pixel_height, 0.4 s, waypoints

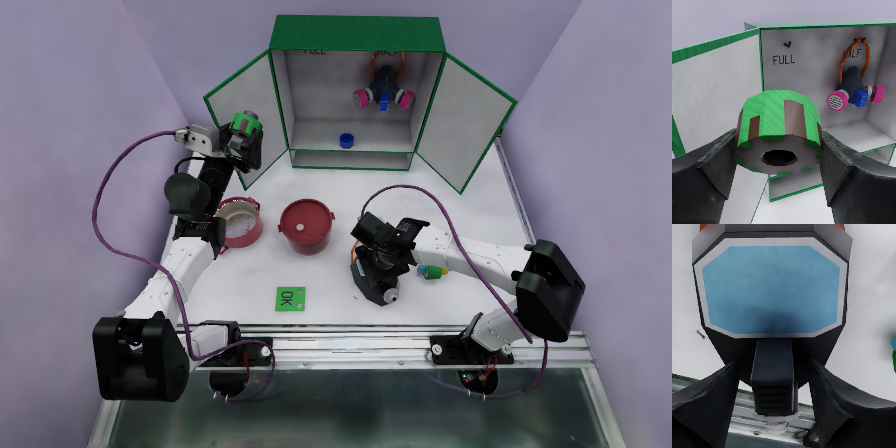R 117 786 282, -9 97 22, 93 0 36, 55. L -198 478 502, 34 -36 87, 93 0 -37, 62. Camera 850, 0 87 49, 100 0 0

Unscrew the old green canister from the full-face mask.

R390273122499508499501 L259171315479522542459
